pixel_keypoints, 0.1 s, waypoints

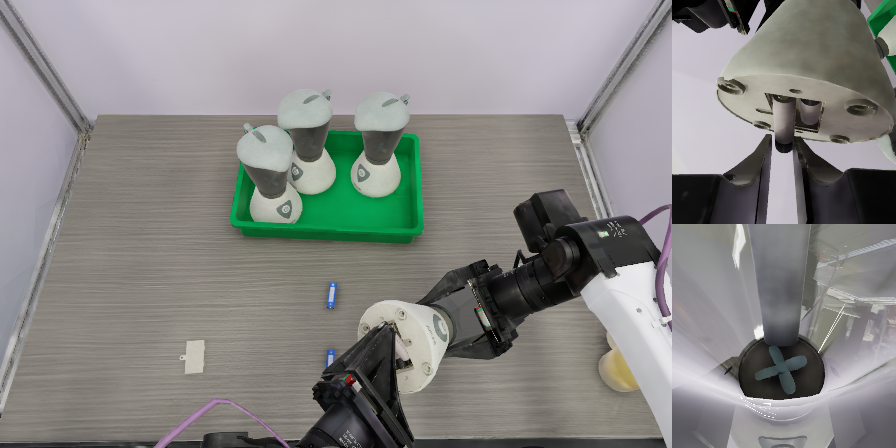R 126 134 617, -71 44 55, 39 90 -22, 60. L 53 133 536, 64 -49 59, -51 30 81, 13. Camera 850, 1 -50 -86

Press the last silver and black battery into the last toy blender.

R681605500590632494603676508 L491817507555700495566699515
